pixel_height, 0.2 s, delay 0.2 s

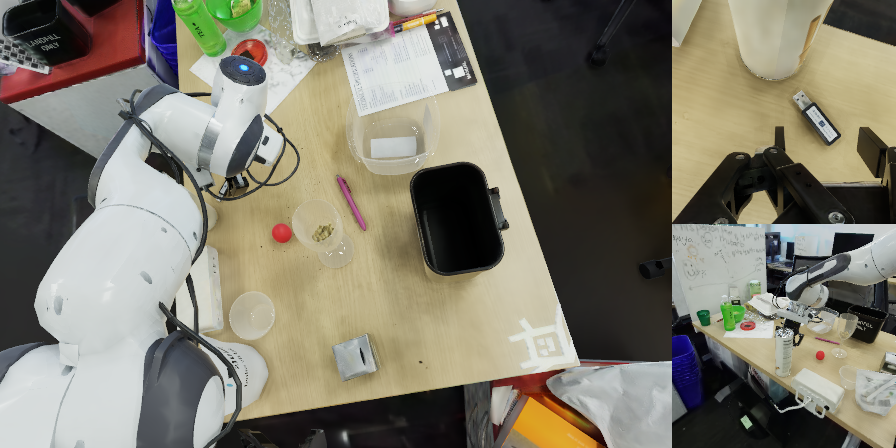R -378 778 358, -46 88 -12, -42 -10 90, 60. Camera 825, -16 94 29, 99 17 0

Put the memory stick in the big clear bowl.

R227179046500501501499
